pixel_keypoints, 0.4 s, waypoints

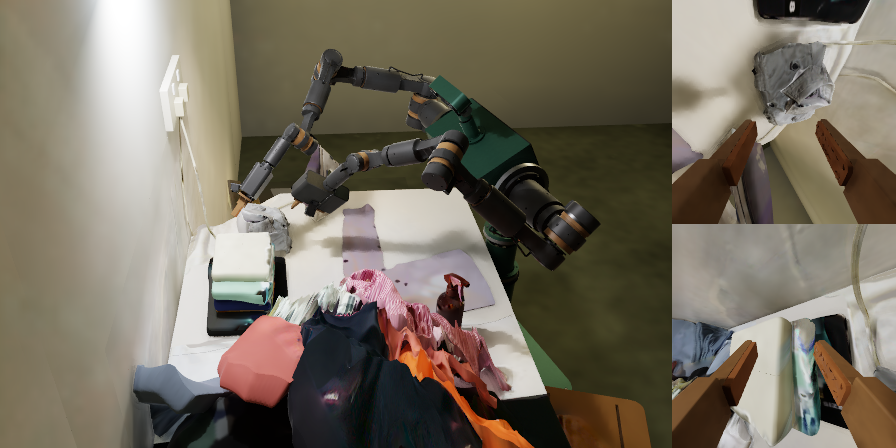R -284 -34 1916, -56 83 -5, -5 3 100, 40. L -103 -46 2012, -55 43 72, -83 -38 -41, 42. Camera 1264, 0 -83 -56

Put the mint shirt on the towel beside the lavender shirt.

R425430500400482502402483498 L472480397437518382454534378
